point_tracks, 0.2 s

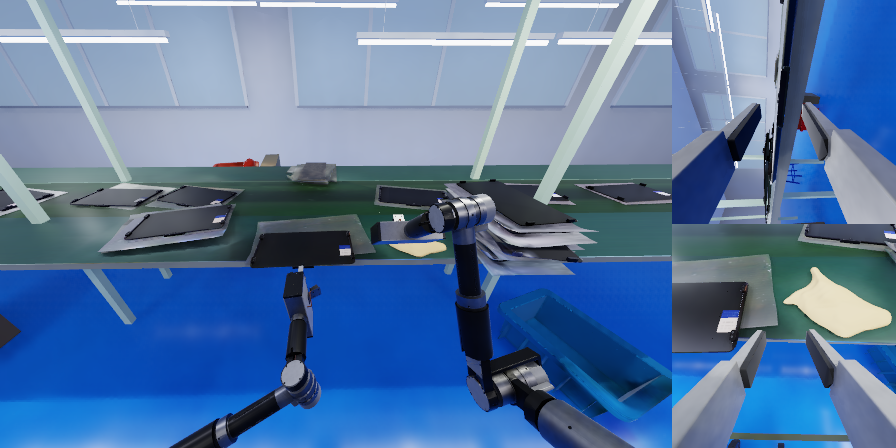R 162 44 672, -5 19 98, 100 -3 6, 35. L -103 155 698, -8 -46 88, 12 87 47, 35. Base. Camera 510, 0 -85 -53
0: (405.3, 233.1, 0.554)
1: (382.0, 239.4, 0.671)
2: (400.3, 238.8, 0.674)
10: (299.9, 305.4, 0.592)
11: (304.0, 281.6, 0.710)
12: (300.6, 267.8, 0.685)
base: (0.000, 0.000, 0.000)

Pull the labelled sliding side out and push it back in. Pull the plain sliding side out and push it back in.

0: (399.4, 231.7, 0.570)
1: (378.2, 239.6, 0.686)
2: (396.0, 238.9, 0.688)
10: (294.4, 292.1, 0.570)
11: (301.1, 274.2, 0.692)
12: (293.8, 259.9, 0.673)
